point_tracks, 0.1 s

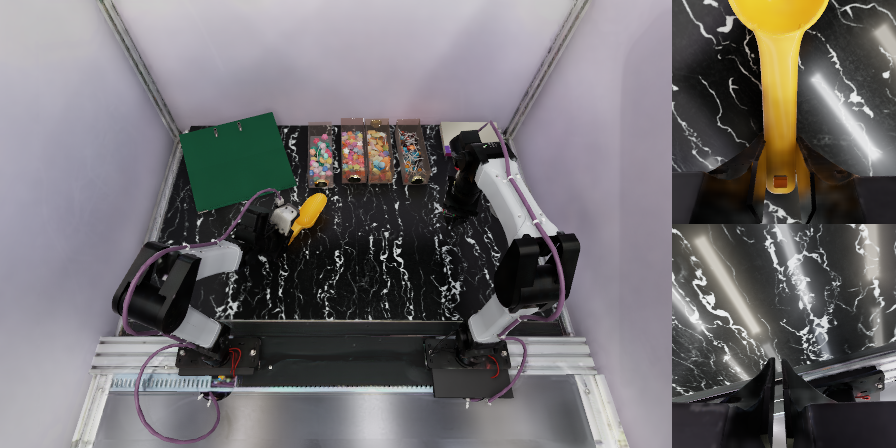R 287 -3 914, 7 38 92, 94 28 -19, 5. L -153 63 1049, 41 -11 90, 79 53 -30, 22. Camera 956, -1 -50 -86
0: (462.9, 202.1, 0.803)
1: (445.9, 221.4, 0.916)
2: (455.9, 224.2, 0.911)
10: (257.3, 253.5, 0.941)
11: (288.3, 250.0, 1.043)
12: (277.4, 242.0, 1.055)

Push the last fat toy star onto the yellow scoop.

0: (462.9, 202.1, 0.803)
1: (445.8, 221.3, 0.916)
2: (456.0, 224.2, 0.911)
10: (257.7, 254.8, 0.942)
11: (287.8, 248.7, 1.044)
12: (282.8, 244.7, 1.051)
